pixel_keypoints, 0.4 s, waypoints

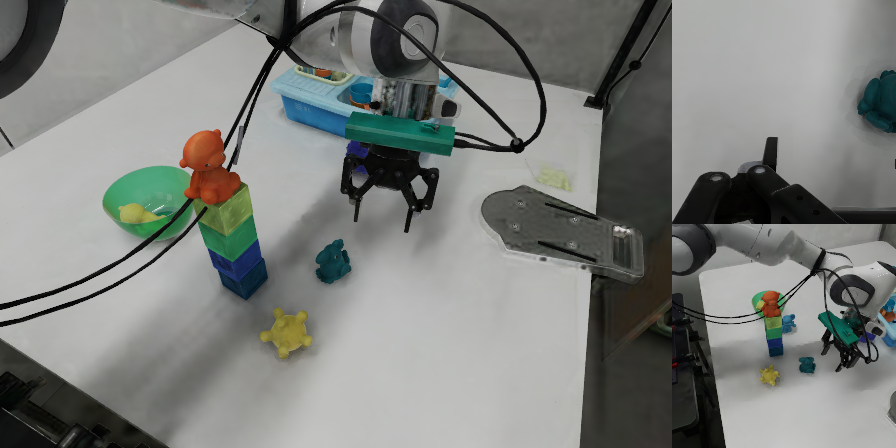R 72 0 637, -11 90 42, -96 -20 18, 76. Camera 556, 1 -69 -72

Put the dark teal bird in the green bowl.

R514378496541495502478487486
